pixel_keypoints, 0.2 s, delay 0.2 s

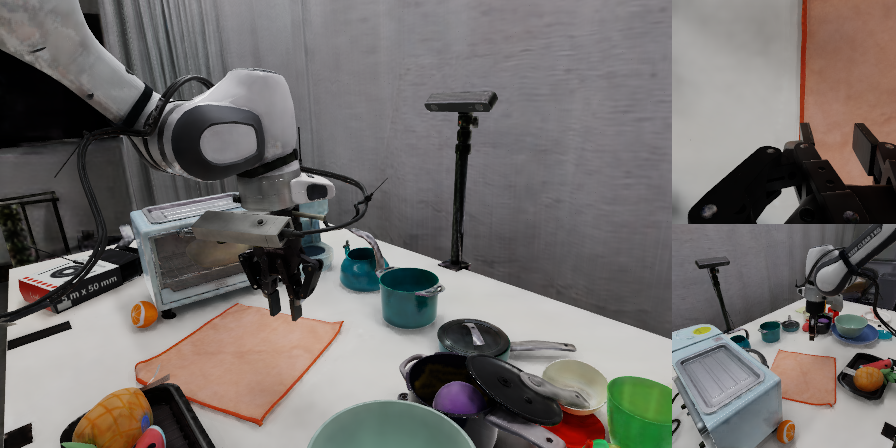R -79 132 649, 6 95 30, -89 -9 45, 35. Camera 430, -7 -95 -29

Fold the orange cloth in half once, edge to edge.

R458565550481674544450663545
